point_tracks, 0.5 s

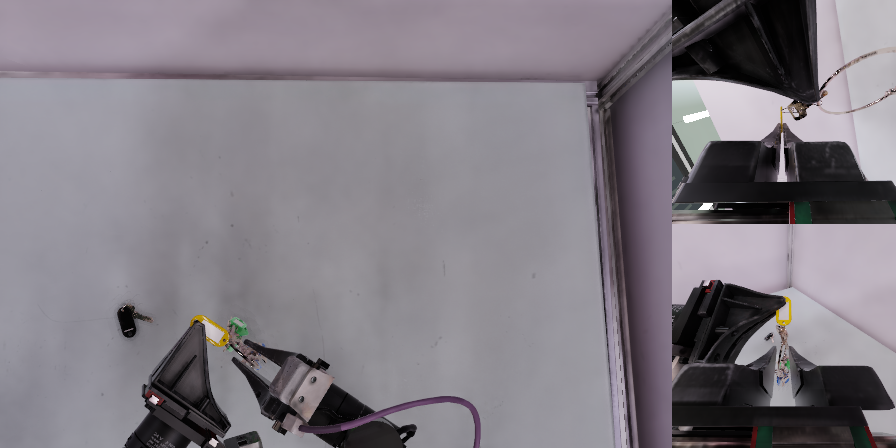R -105 154 775, -84 -53 12, 54 -82 18, 20. L -154 127 741, 59 -79 17, -27 0 96, 2. Camera 1016, 0 -20 -98
0: (332.3, 412.0, 0.760)
1: (236.9, 369.5, 0.771)
2: (256.1, 340.4, 0.779)
10: (130.9, 426.2, 0.721)
11: (198.9, 335.1, 0.752)
12: (200.3, 338.3, 0.731)

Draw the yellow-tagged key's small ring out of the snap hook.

0: (332.0, 411.6, 0.762)
1: (236.9, 369.0, 0.773)
2: (255.9, 340.2, 0.781)
10: (130.8, 426.2, 0.721)
11: (198.9, 335.2, 0.751)
12: (200.3, 338.1, 0.732)
